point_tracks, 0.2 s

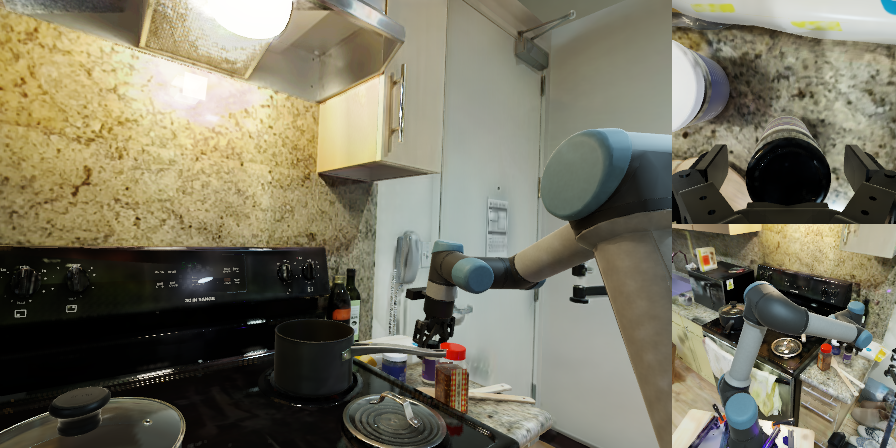R 255 344 916, -13 99 10, 80 4 60, 78. Camera 400, 4 -100 2
0: (438.1, 309.4, 0.904)
1: (419.2, 355.9, 0.887)
2: (442.4, 349.3, 0.945)

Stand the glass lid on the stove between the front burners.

0: (451.0, 284.2, 0.865)
1: (431.5, 332.3, 0.847)
2: (455.0, 327.0, 0.906)
